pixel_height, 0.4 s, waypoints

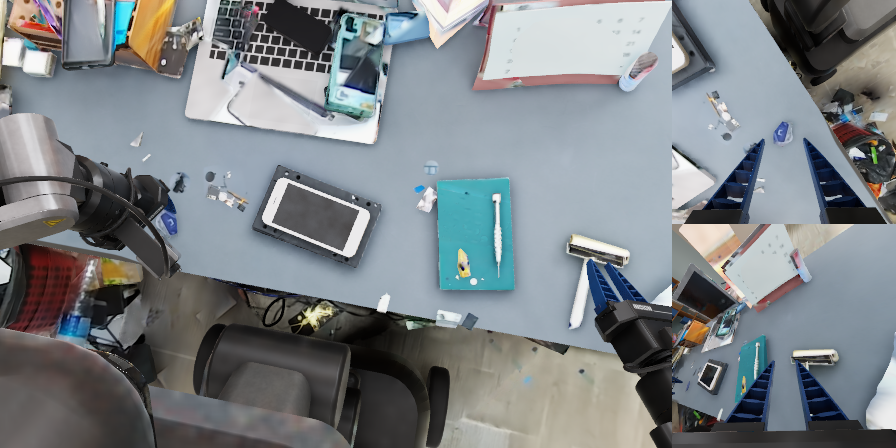R 255 775 25, -25 56 79, 84 53 -11, 29. L -386 815 104, 6 100 -7, -71 -1 -70, 54. Camera 863, -13 98 12, 99 13 0

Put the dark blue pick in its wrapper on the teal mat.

R602271089500500500501 L161219019508501507499
